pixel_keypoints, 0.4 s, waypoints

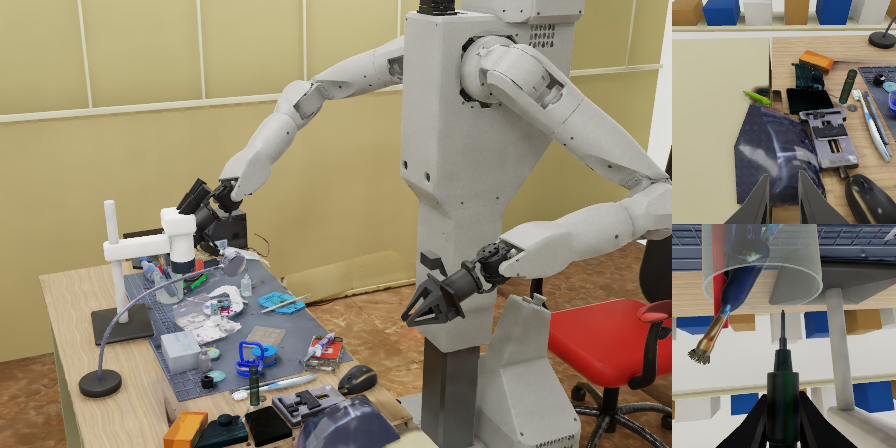R -441 67 2041, -70 67 -24, 51 23 -83, 18. L 144 185 1515, -84 51 -18, -38 -31 87, 18. Camera 908, 0 -94 -34

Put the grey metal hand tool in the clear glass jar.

R371511504336555502339559507 L622593500570636498576646502
